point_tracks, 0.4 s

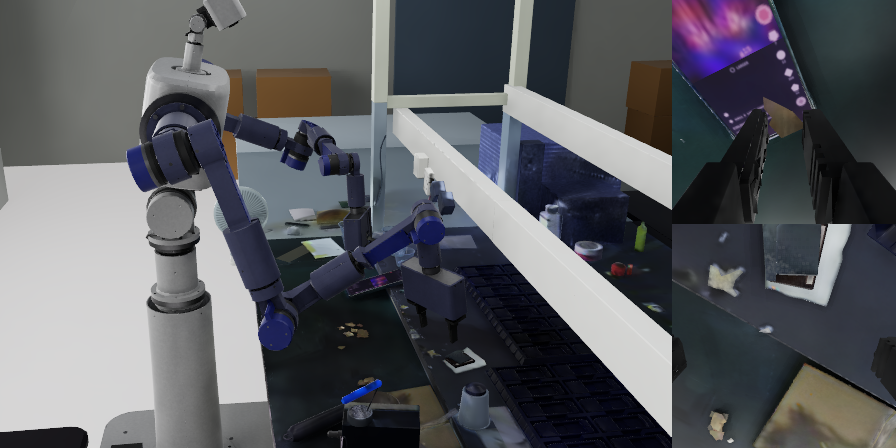R 220 226 1626, 16 88 45, 61 27 -74, 82. L 66 112 2043, 6 97 25, -24 26 -94, 15. Camera 869, 0 -94 -34
0: (432.6, 281.8, 1.572)
1: (421.9, 320.4, 1.664)
2: (455.7, 337.8, 1.588)
10: (357.9, 222.6, 2.013)
11: (359.1, 267.5, 2.027)
12: (361.7, 263.5, 2.060)

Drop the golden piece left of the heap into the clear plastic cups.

0: (432.6, 281.7, 1.572)
1: (422.0, 320.4, 1.664)
2: (455.7, 337.7, 1.588)
10: (351.9, 193.6, 2.190)
11: (356.6, 234.4, 2.206)
12: (357.9, 232.7, 2.225)
